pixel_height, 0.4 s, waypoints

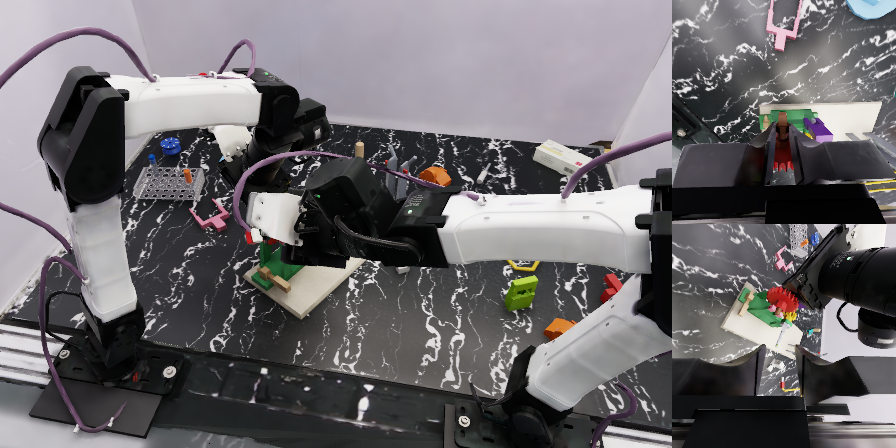R -30 526 541, -57 53 63, 12 -71 70, 47. L -134 587 652, -36 87 34, 65 -3 76, 20. Camera 716, 0 69 72, 100 0 0

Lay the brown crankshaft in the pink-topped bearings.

R316229191500501500501 L259209130500500498513
